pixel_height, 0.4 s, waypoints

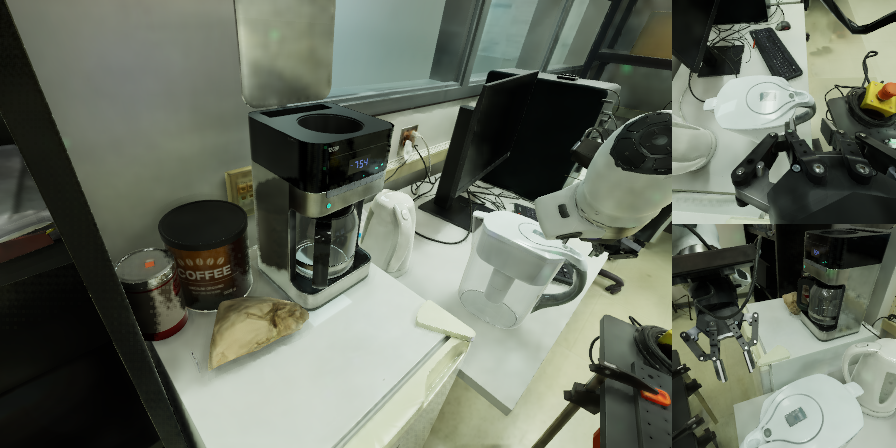R 481 325 482, 47 72 52, 69 6 -72, 42. Camera 645, 4 55 84, 100 -8 0

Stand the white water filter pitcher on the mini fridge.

R593263285504493487499
